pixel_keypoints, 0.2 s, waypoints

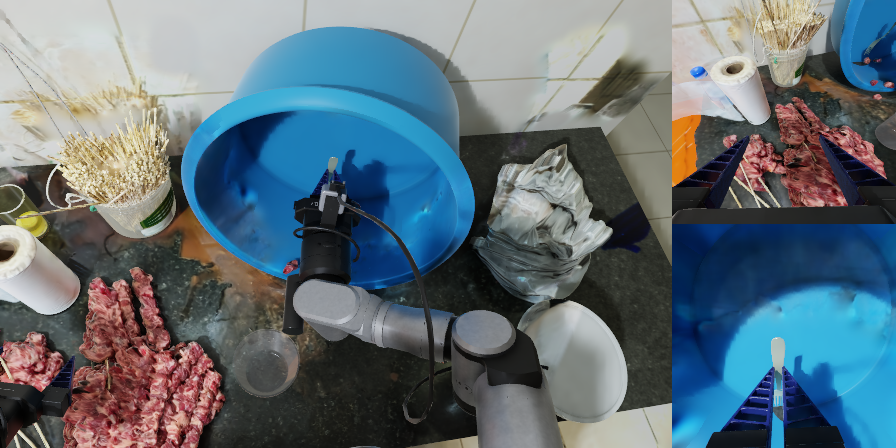R -10 -98 912, 3 -88 48, 99 10 11, 12. L -451 199 701, 0 -46 89, 98 15 8, 103. Camera 959, 12 -45 -89

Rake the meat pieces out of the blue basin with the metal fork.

R506501523499421520509421518
